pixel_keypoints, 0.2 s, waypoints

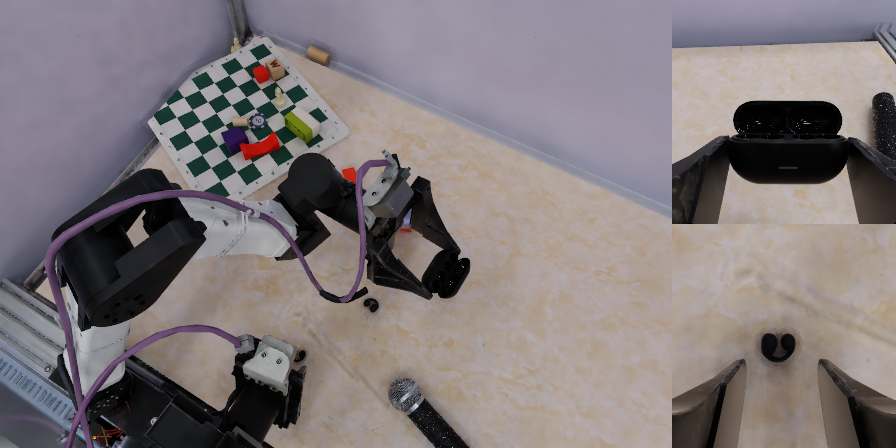R -74 218 664, 36 -53 77, 92 32 -22, 44. L 136 58 574, 82 47 -33, -57 74 -35, 69. Camera 753, 1 -40 -92

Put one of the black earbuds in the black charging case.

R412816509436692490471716495 L526501499592585511610543485
